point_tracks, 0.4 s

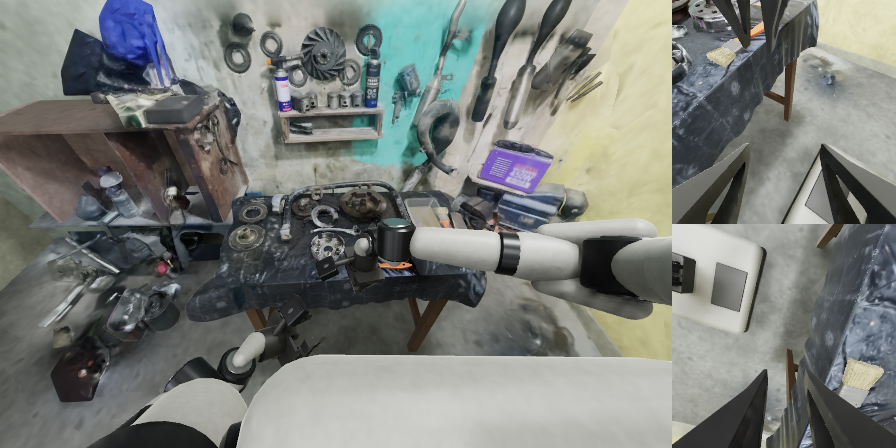R 51 153 639, -13 73 67, -30 -67 68, 30. L -50 235 574, 72 3 69, 54 59 -60, 59. Base. Camera 634, 0 -71 -70
0: (366.6, 253.5, 0.559)
1: (360.0, 293.6, 0.622)
2: (352.9, 276.8, 0.656)
10: (265.1, 344.1, 0.491)
11: (323.0, 343.6, 0.550)
12: (305.7, 314.5, 0.597)
base: (0.000, 0.000, 0.000)

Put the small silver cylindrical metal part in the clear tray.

0: (366.6, 253.6, 0.559)
1: (359.9, 293.6, 0.622)
2: (352.9, 277.0, 0.655)
10: (265.1, 344.0, 0.491)
11: (323.1, 343.8, 0.550)
12: (305.6, 314.2, 0.598)
base: (0.018, 0.006, 0.000)
